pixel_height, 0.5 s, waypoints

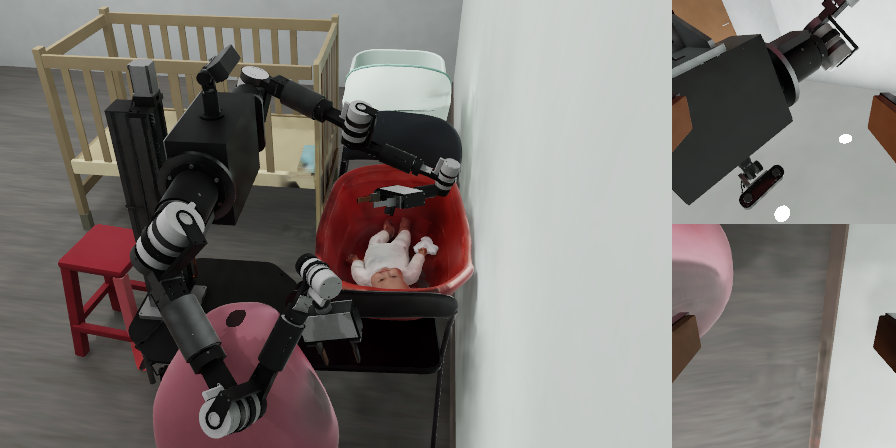R 14 1105 1032, 26 97 -2, 96 -26 -13, 74. L 99 981 1551, -84 -15 -51, 53 -31 -79, 74. Camera 1291, 0 56 83, 100 0 0

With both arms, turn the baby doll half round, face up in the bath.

L354204273555531513500
